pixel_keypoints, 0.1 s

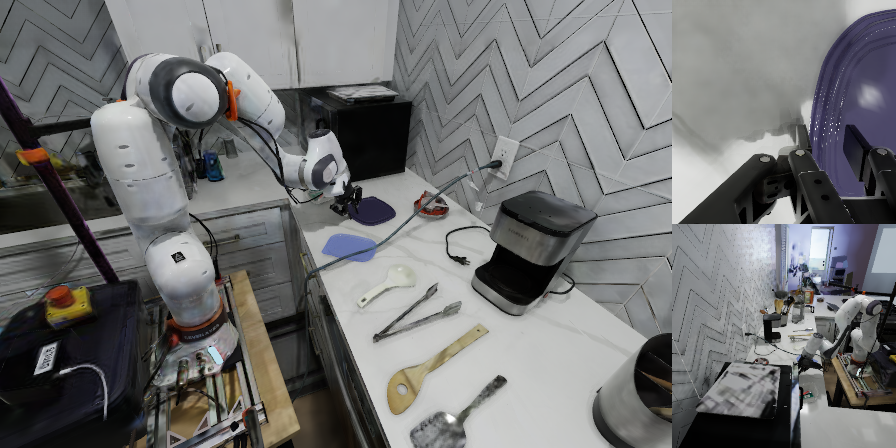R 61 -39 1022, 32 64 70, 76 -61 21, 31. Camera 573, -2 -82 -57

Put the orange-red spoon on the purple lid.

R507450497512489498520479496
